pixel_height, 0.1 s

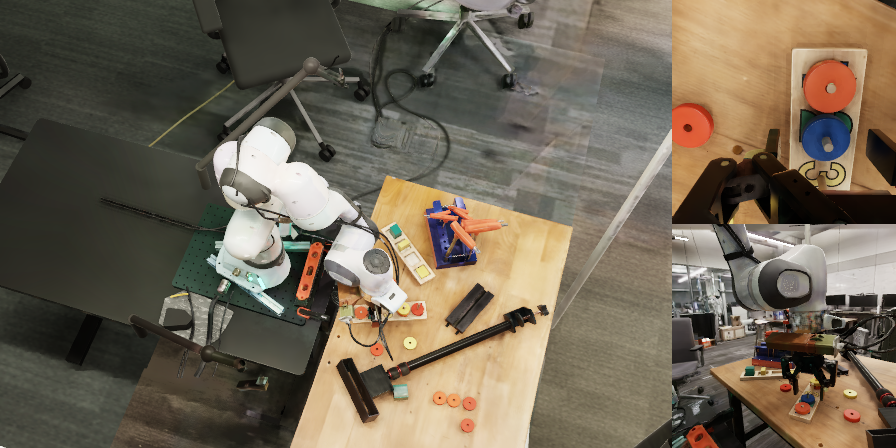R 89 2159 818, 0 100 -2, -8 2 100, 61. Camera 2194, -1 89 45, 100 1 0

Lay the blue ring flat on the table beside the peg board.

R375311027502501500501
